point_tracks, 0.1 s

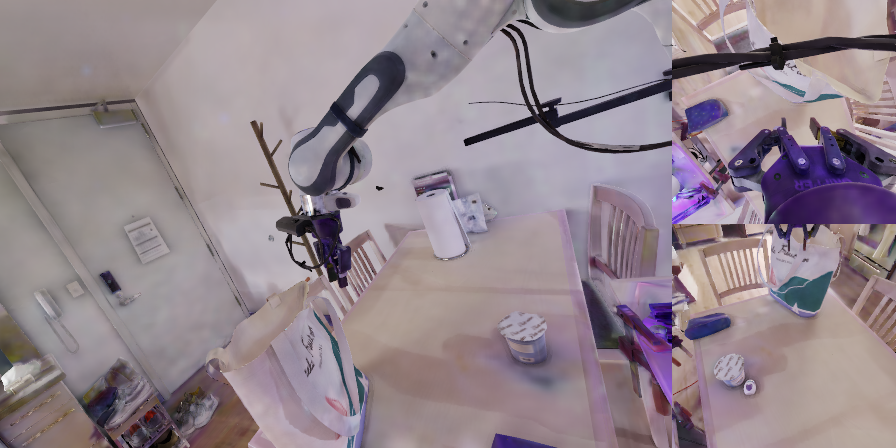R 4 134 678, 20 96 19, -49 -7 87, 45. Camera 620, -37 -90 -24
0: (327.4, 231.9, 0.656)
1: (344.6, 283.3, 0.650)
2: (331.0, 276.8, 0.707)

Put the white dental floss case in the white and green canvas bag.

0: (375.0, 225.6, 0.657)
1: (395.0, 276.2, 0.651)
2: (374.8, 271.3, 0.707)
